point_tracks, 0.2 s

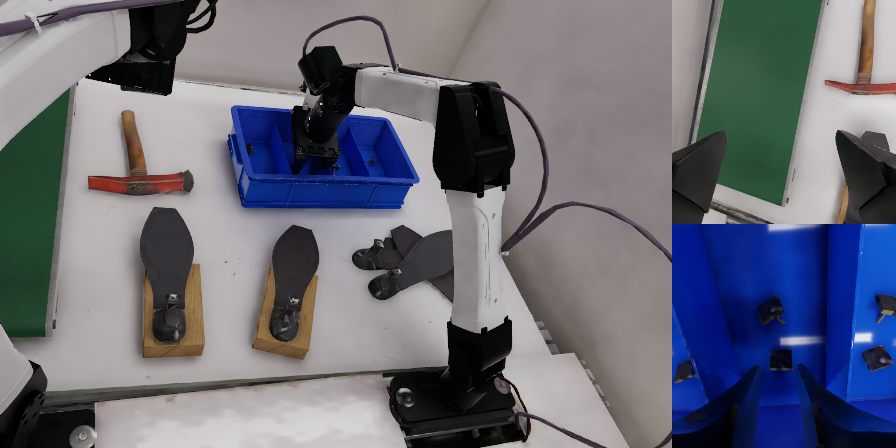R -61 -108 1048, -36 35 86, 93 5 37, 29. L -289 -181 632, -65 -20 73, 74 4 67, 87. Camera 715, 30 -65 -69
0: (325.7, 137.5, 0.944)
1: (292.0, 166.7, 1.039)
2: (316.2, 169.0, 1.057)
10: (125.4, 67.6, 0.544)
11: (133.0, 78.6, 0.668)
12: (36.0, 56.9, 0.596)

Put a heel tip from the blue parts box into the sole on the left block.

0: (324.9, 139.3, 0.947)
1: (291.9, 169.1, 1.042)
2: (316.0, 171.2, 1.060)
10: (125.3, 67.5, 0.544)
11: (133.0, 78.4, 0.668)
12: (35.9, 56.7, 0.596)
